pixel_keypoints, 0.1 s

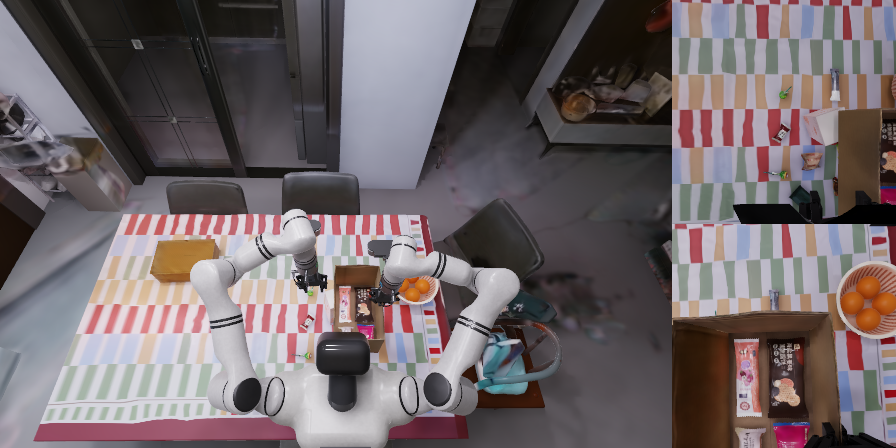R 139 240 1065, -4 53 85, 100 2 3, 4. L -65 188 1024, 6 55 83, 100 -3 -5, 40. Camera 1373, 1 -55 -84

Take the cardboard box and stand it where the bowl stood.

R563598495552620496557620496 L468567518483592515467594516
